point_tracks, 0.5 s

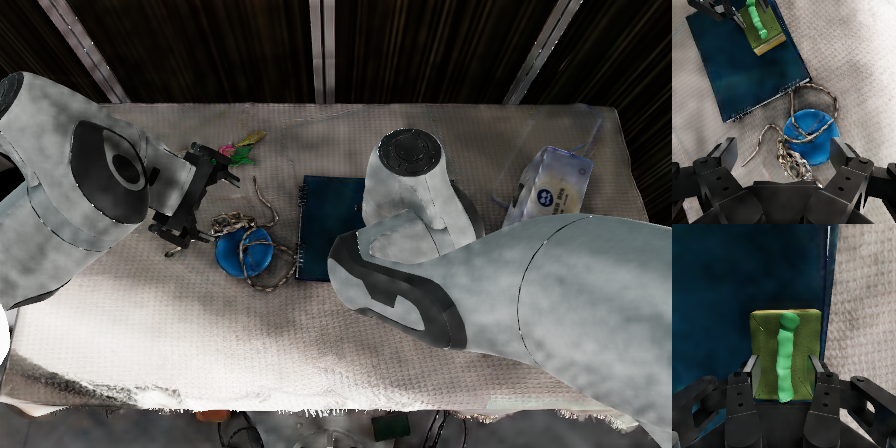R 81 39 822, 0 36 93, -2 93 -36, 43. L -174 -22 715, 41 27 87, -43 90 -8, 81. Camera 851, 1 -37 -93
0: (389.9, 221.1, 0.711)
1: (382.5, 229.8, 0.834)
2: (383.1, 263.9, 0.811)
10: (163.4, 181.8, 0.610)
11: (205.8, 239.7, 0.711)
12: (236.0, 179.7, 0.719)

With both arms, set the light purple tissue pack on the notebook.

0: (412.7, 211.2, 0.680)
1: (400.6, 221.7, 0.803)
2: (400.5, 256.8, 0.781)
10: (221.6, 175.1, 0.626)
11: (257.7, 227.5, 0.727)
12: (281.6, 179.5, 0.734)
